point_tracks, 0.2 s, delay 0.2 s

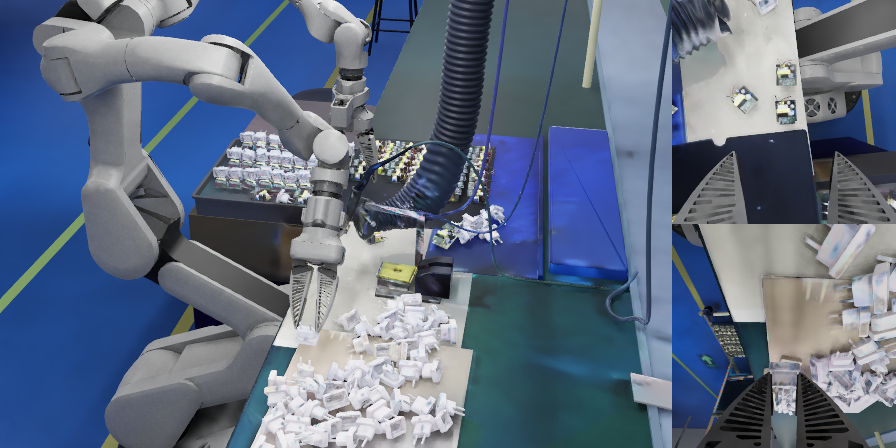R -52 186 1719, -14 97 -18, 98 11 -18, 32. L 31 -119 2213, -2 92 40, -95 -14 27, 119. Camera 1066, 0 -88 -48
0: (317.3, 260.4, 1.741)
1: (294.7, 321.3, 1.724)
2: (321.4, 324.8, 1.714)
10: (350.0, 127.0, 2.165)
11: (321.7, 171.2, 2.232)
12: (376.5, 178.2, 2.194)

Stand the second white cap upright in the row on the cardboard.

0: (318.5, 274.1, 1.765)
1: (297.4, 333.0, 1.726)
2: (318.7, 335.6, 1.718)
10: (350.0, 127.0, 2.165)
11: (321.4, 171.1, 2.232)
12: (376.7, 178.3, 2.194)
